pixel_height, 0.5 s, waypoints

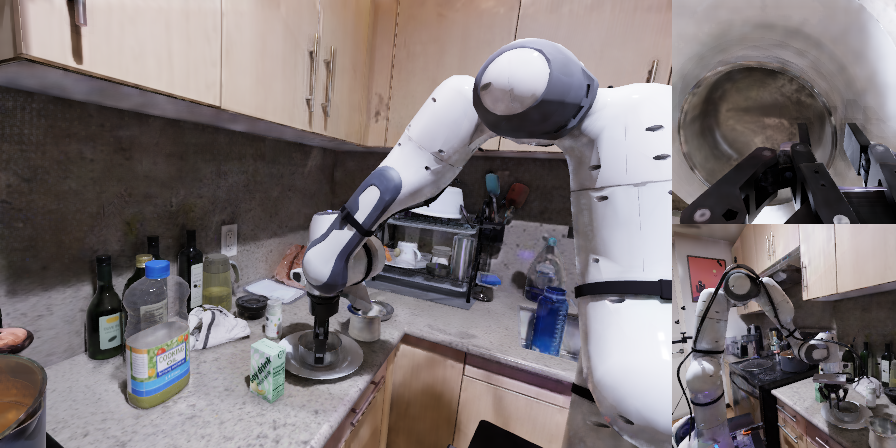R -10 430 717, 0 100 7, 4 7 -100, 32. Camera 470, 1 16 99, 100 -7 0

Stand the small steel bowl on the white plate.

R323313146499500500499
